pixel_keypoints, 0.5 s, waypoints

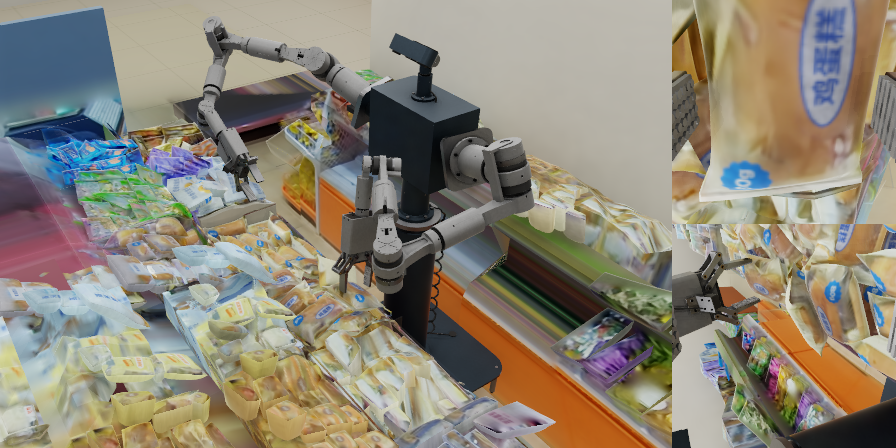R -222 -92 1929, 51 79 -35, -31 54 78, 81. L 50 162 1772, -7 94 33, 80 -14 58, 70. Camera 1274, 0 -83 -56

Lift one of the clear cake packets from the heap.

R402404500 L523536501535594502504606499
